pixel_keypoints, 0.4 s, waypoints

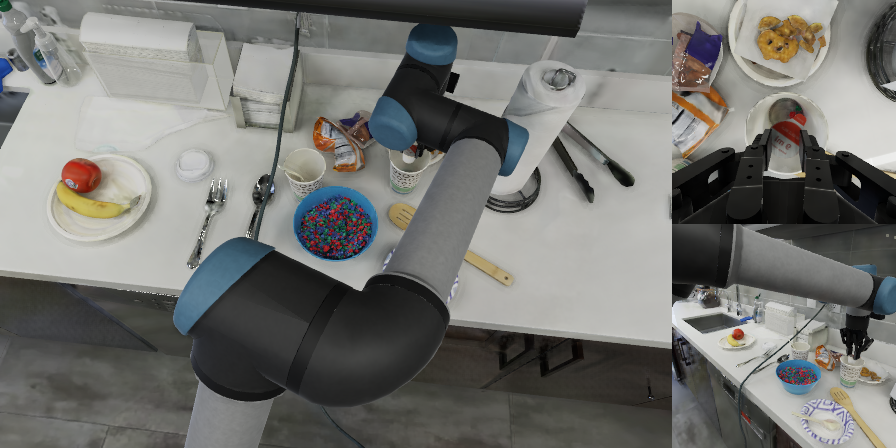R 154 -157 990, 3 40 92, 91 37 -19, 24. Camera 950, 0 -46 -89

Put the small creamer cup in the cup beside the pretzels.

R580345523568393518579400522
